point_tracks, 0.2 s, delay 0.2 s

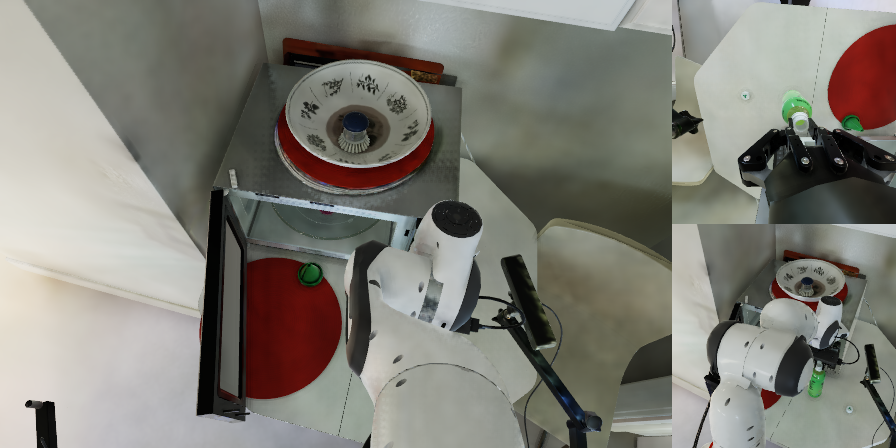R 160 161 830, -2 50 87, -98 -17 8, 27. Camera 1028, 0 -49 -87
0: (423.2, 278.6, 0.726)
1: (422.4, 301.9, 0.829)
2: (400.4, 297.9, 0.832)

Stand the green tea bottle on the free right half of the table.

0: (434.0, 279.1, 0.740)
1: (426.2, 300.2, 0.844)
2: (417.0, 298.3, 0.846)
